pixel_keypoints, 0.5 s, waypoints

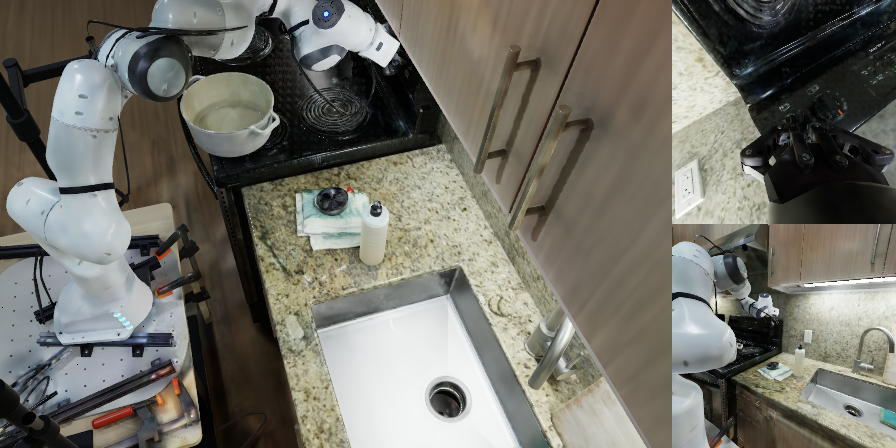R 167 -428 1401, 54 2 84, -9 -99 8, 19. Camera 1149, 0 -60 -80

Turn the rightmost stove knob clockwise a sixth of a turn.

R543253502567261501567249495
